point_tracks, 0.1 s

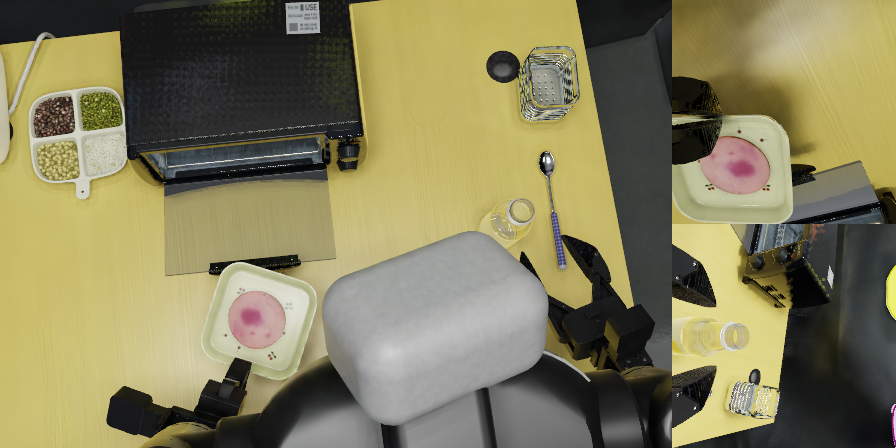R 295 34 1139, -34 -75 57, 93 -37 6, 59. L -137 216 1201, 14 -29 95, 26 -91 -31, 3. Camera 1339, 0 -18 -98
0: (587.8, 317.3, 1.071)
1: (518.7, 258.3, 1.137)
2: (569.7, 237.6, 1.142)
10: (222.3, 409.2, 1.087)
11: (245.8, 362.1, 1.197)
12: (242.3, 375.2, 1.204)

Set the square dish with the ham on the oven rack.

0: (587.9, 317.2, 1.071)
1: (518.6, 258.4, 1.137)
2: (569.9, 237.5, 1.142)
10: (220.9, 397.7, 1.089)
11: (244.3, 351.7, 1.200)
12: (241.4, 363.1, 1.206)
